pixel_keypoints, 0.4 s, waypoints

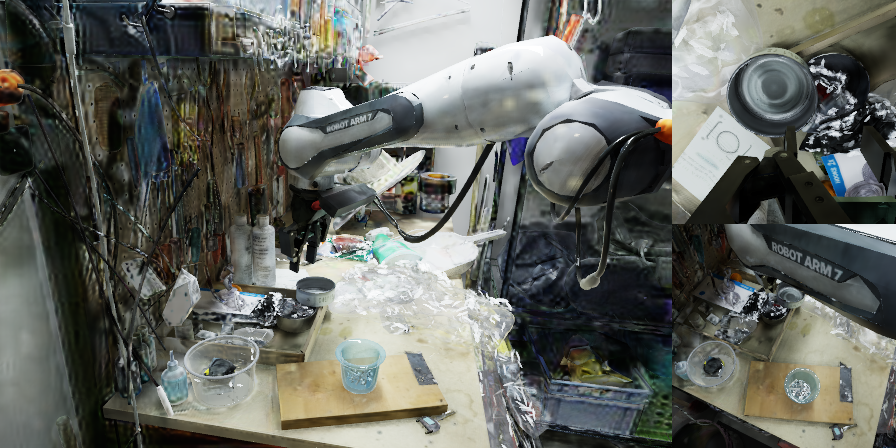R -67 79 929, -11 91 39, -56 26 -78, 51. Camera 506, 2 -95 -32

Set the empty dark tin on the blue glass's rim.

R472477512477551506456567513
